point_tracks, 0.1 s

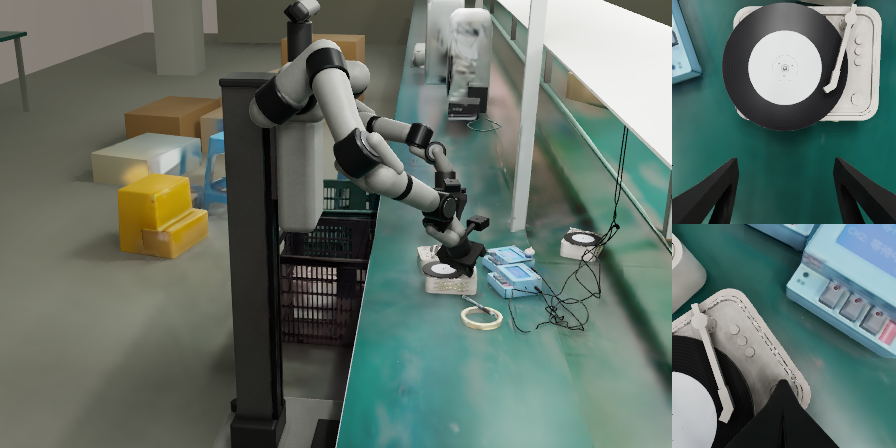R 328 119 1963, 38 65 66, 73 22 -64, 0. L 298 -6 2168, 1 100 -4, -100 1 -4, 60. Base. Camera 840, 0 -94 -34
0: (456.4, 241.4, 1.884)
1: (466.6, 271.7, 1.969)
2: (473.5, 273.8, 1.957)
10: (445.3, 177.7, 2.174)
11: (431.5, 222.1, 2.167)
12: (460.7, 221.8, 2.170)
base: (0.000, 0.000, 0.000)

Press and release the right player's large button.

0: (456.2, 240.8, 1.884)
1: (466.1, 271.0, 1.970)
2: (473.0, 273.2, 1.957)
10: (445.3, 177.7, 2.173)
11: (431.8, 222.1, 2.167)
12: (460.5, 221.8, 2.170)
